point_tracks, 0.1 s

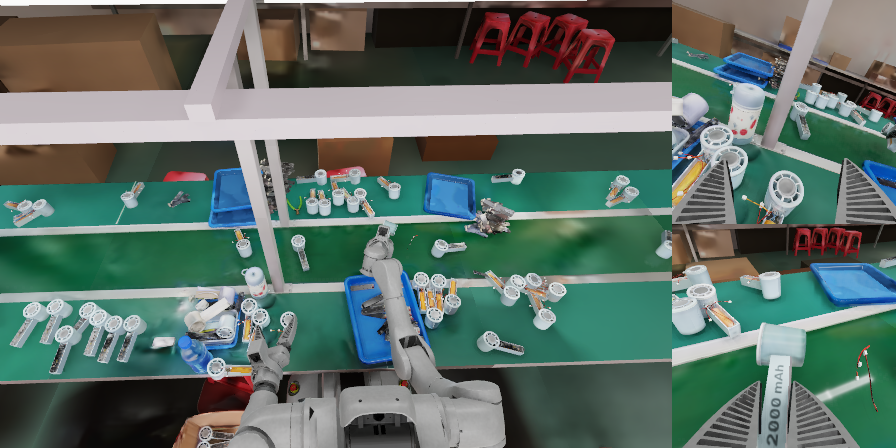R 201 68 1457, 24 -16 96, 95 25 -20, 30. L -194 327 1144, -2 -48 87, 94 -32 -15, 119. Camera 1242, 1 -63 -78
0: (380.6, 246.7, 1.342)
1: (378.2, 238.8, 1.462)
2: (389.9, 241.8, 1.452)
10: (271.7, 352.9, 1.039)
11: (296.3, 317.6, 1.133)
12: (257.8, 329.1, 1.154)

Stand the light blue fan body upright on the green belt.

0: (380.7, 246.0, 1.340)
1: (379.3, 238.3, 1.459)
2: (389.0, 240.9, 1.451)
10: (271.7, 352.9, 1.039)
11: (296.3, 317.7, 1.133)
12: (257.8, 329.1, 1.154)
